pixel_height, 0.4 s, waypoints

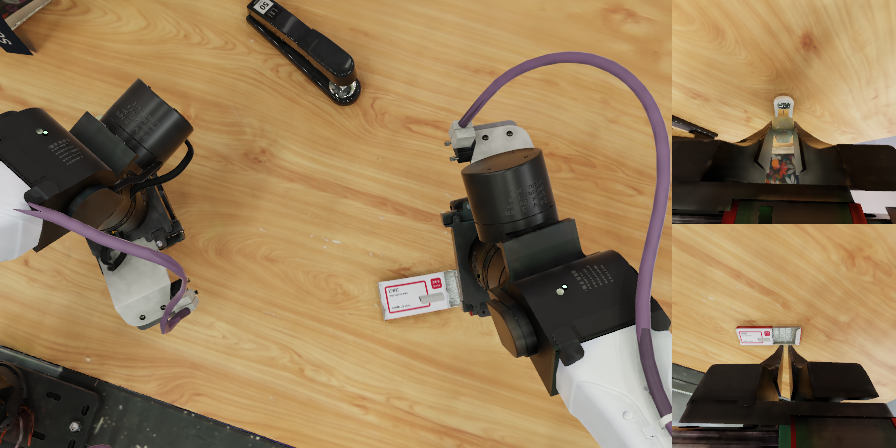R 136 695 72, -6 94 34, 98 0 18, 6. L -214 718 163, -3 100 7, -90 0 -43, 29. Camera 759, 0 99 17, 100 0 0

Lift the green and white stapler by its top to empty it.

R480272064500500500501 L122184052495495498489
